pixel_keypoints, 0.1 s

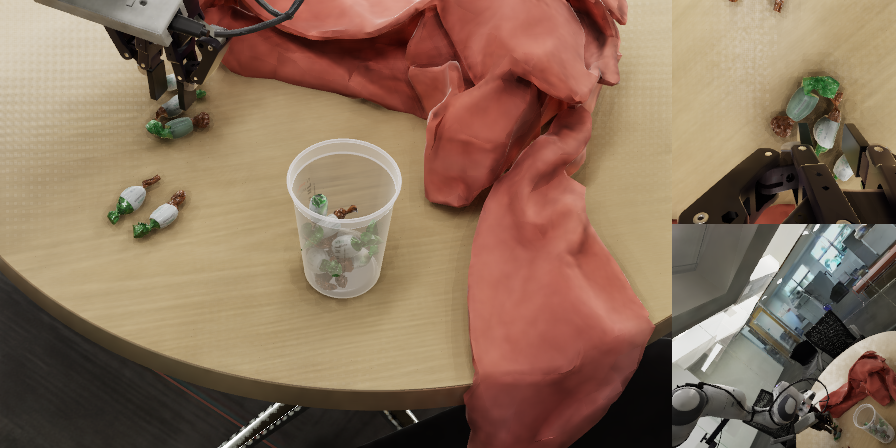R -160 -130 1095, 0 68 73, -89 -33 31, 29. Camera 768, 1 -66 -75

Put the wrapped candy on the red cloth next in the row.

R326161512363321512317296512
